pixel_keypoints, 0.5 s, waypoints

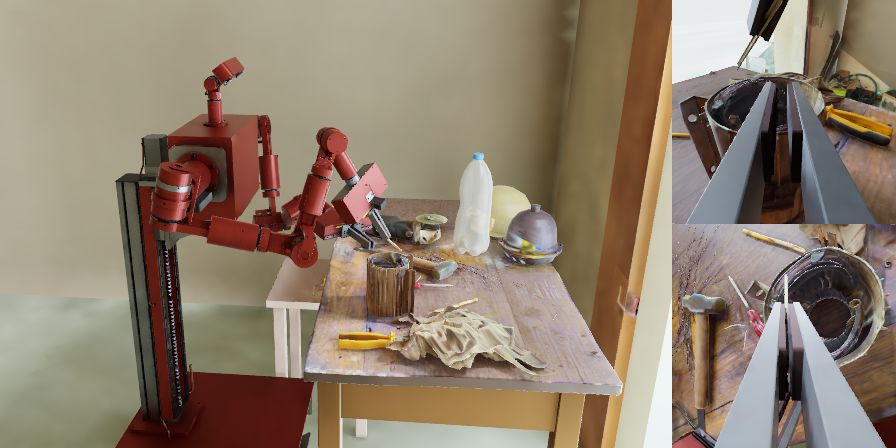R 127 26 1741, 49 78 38, -52 61 -60, 1. L 88 52 1789, 56 43 -71, -83 19 -53, 5. Camera 832, 0 -94 -34

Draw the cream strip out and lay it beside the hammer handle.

R523466524553510520551514523 L527450536544492548549490545
